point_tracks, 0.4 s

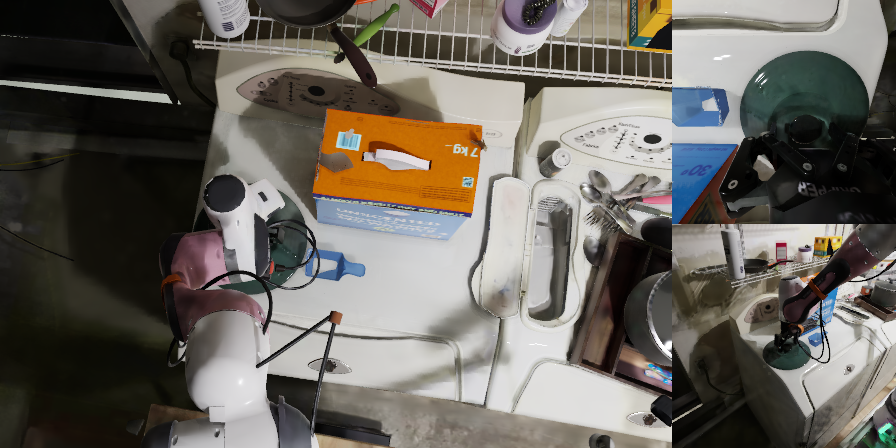R -182 30 1395, 0 23 97, -99 -15 4, 88. Camera 1401, 0 -22 -98
0: (242.3, 224.8, 1.279)
1: (275.3, 241.7, 1.393)
2: (225.2, 234.2, 1.397)

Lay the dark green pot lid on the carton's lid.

0: (241.0, 224.4, 1.283)
1: (264.7, 239.1, 1.399)
2: (233.1, 234.0, 1.402)
